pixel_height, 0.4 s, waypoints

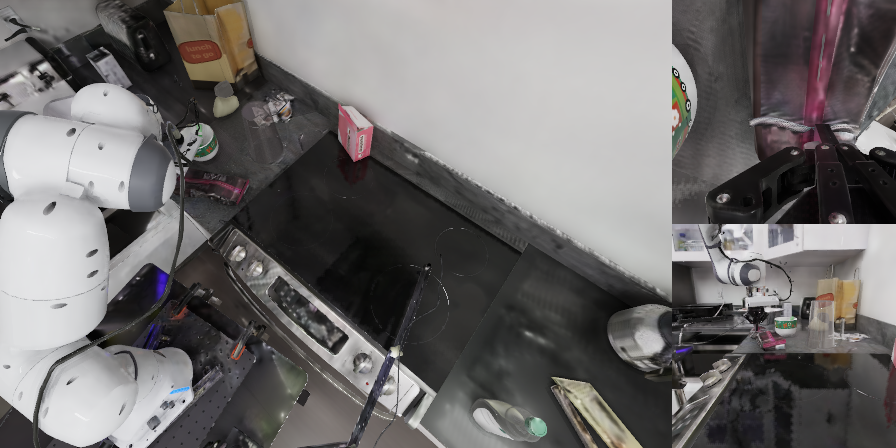R -550 872 618, -19 98 6, -21 3 -98, 0. Camera 914, 0 89 45, 100 0 0

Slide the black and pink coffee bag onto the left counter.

R173179027497503502501
